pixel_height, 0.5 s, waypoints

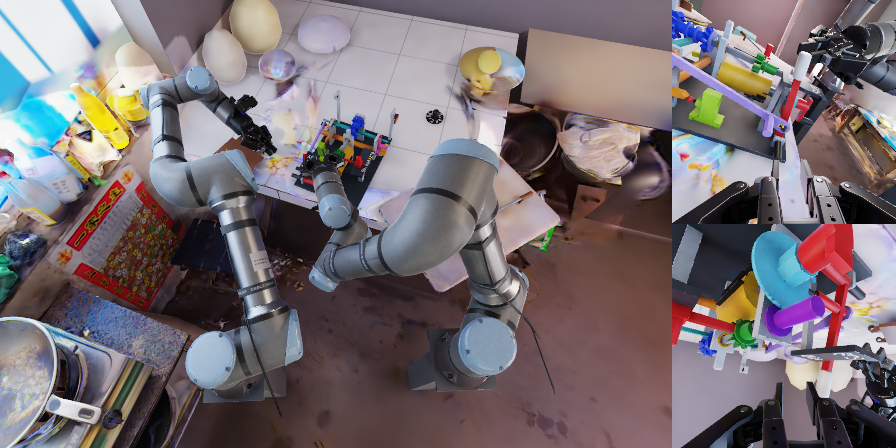R -70 893 712, -18 39 90, -96 12 -24, 27. L -241 972 797, 74 40 -54, -39 -41 -83, 24. Camera 1068, -2 89 47, 100 2 0

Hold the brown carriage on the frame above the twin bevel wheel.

R319155175500500500501 L226146117563529525499
